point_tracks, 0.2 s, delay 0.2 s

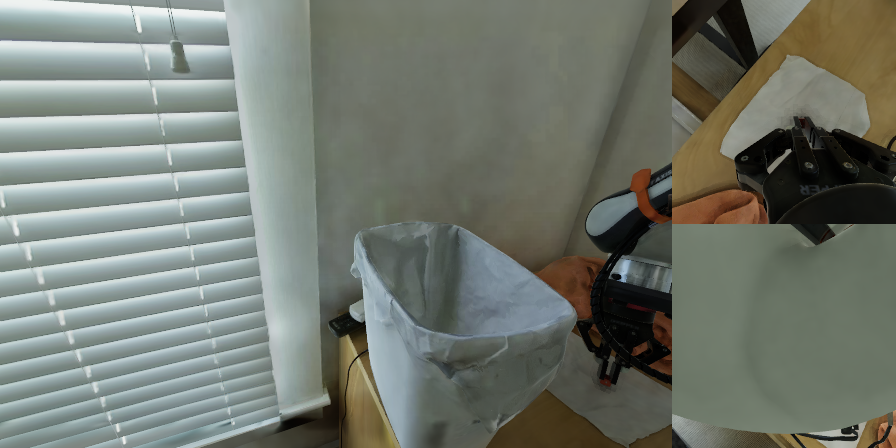R 511 282 546, -23 97 4, -82 -22 52, 13. Camera 506, -1 -92 -39
0: (625.0, 312.7, 0.541)
1: (619.3, 378.2, 0.537)
2: (596.4, 369.7, 0.554)

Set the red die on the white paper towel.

0: (625.4, 314.5, 0.544)
1: (614.9, 377.5, 0.546)
2: (601.1, 372.4, 0.556)
